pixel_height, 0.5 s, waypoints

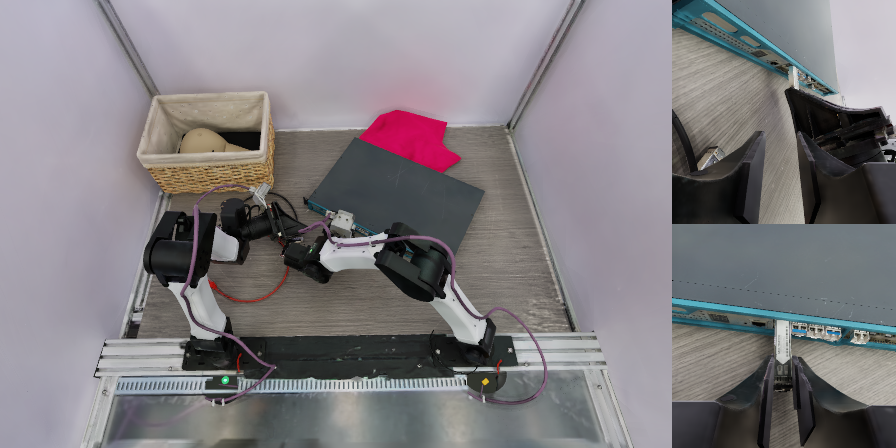R 11 911 486, 41 31 86, 91 -7 -41, 13. L -116 884 499, 87 21 44, 35 -89 -28, 25. Camera 951, -2 87 50, 100 3 0

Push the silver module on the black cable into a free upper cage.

R348237038500498500487 L303227067500500500501
